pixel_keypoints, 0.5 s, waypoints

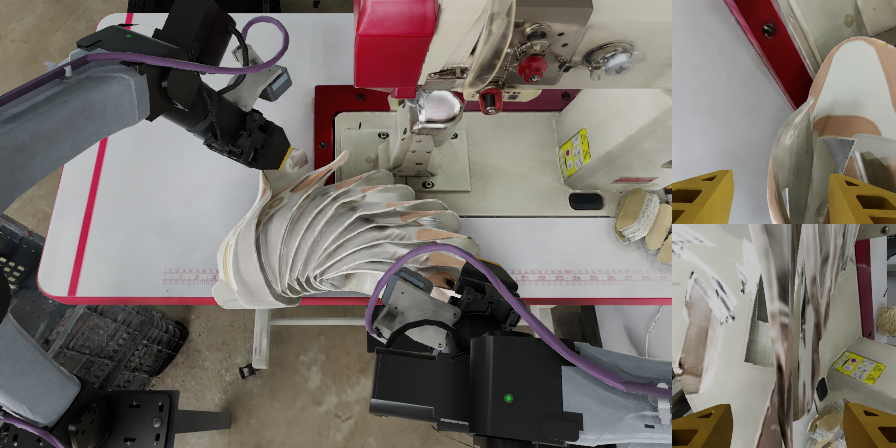R 151 75 567, 13 -44 89, 27 -85 -46, 46. L -94 -101 668, 48 23 85, 76 37 -53, 41. Camera 697, 0 -37 -93

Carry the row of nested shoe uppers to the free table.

R636697509613620504634559507 L375353530447415529419398524
